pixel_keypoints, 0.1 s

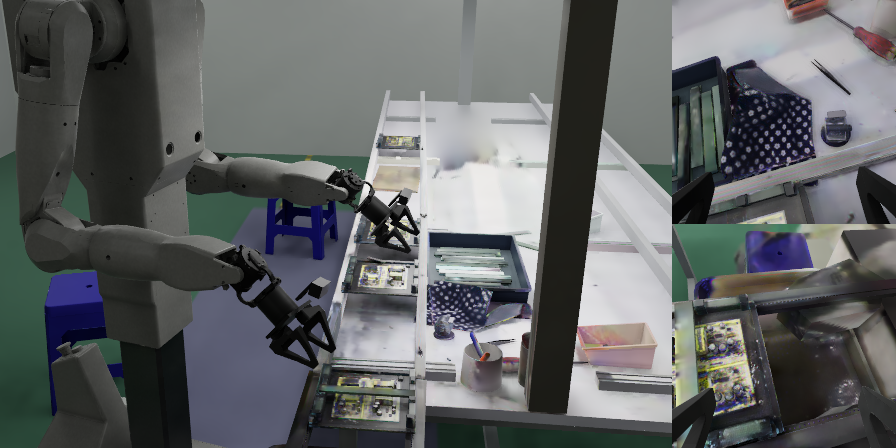R -28 238 1387, 68 72 -12, -35 18 -92, 89. L 190 41 1919, 77 64 5, -34 48 -80, 89. Base. Head 0 51. Camera 921, 0 -94 -34

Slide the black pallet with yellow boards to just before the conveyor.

R441622500 L538479500568541498580507501 B510498494
